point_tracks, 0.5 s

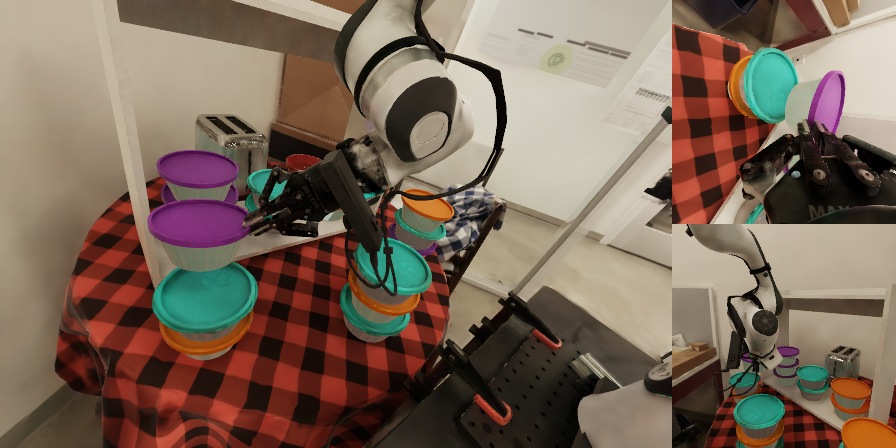R -129 1 441, -89 44 12, -44 -77 -45, 10. Camera 494, 24 -80 -56
0: (321.2, 189.8, 0.427)
1: (258.6, 232.3, 0.448)
2: (247.3, 217.2, 0.434)

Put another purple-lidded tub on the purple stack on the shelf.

0: (347.0, 126.5, 0.394)
1: (276.5, 167.9, 0.425)
2: (269.4, 155.9, 0.416)
